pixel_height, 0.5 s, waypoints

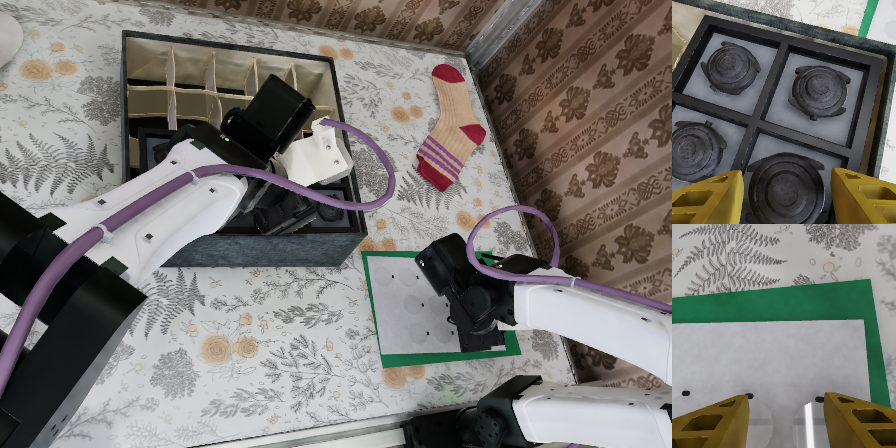R 526 685 265, 64 74 23, 18 15 -97, 36. L 176 591 361, 57 74 36, 51 3 -86, 40. Camera 723, 33 82 46, 93 -38 0

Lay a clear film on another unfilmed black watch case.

R480324027492501498489 L285200117496500502486
